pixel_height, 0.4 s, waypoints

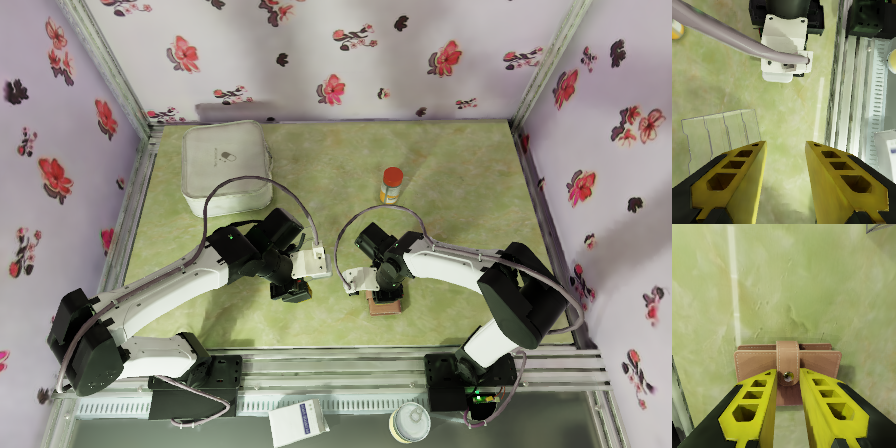R 109 942 355, -13 99 4, -11 -6 99, 20. L -61 821 327, 48 87 6, 13 -1 -99, 36. Camera 972, 0 87 50, 100 0 0

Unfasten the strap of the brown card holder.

R386298031494498495495 L306283151501500500499
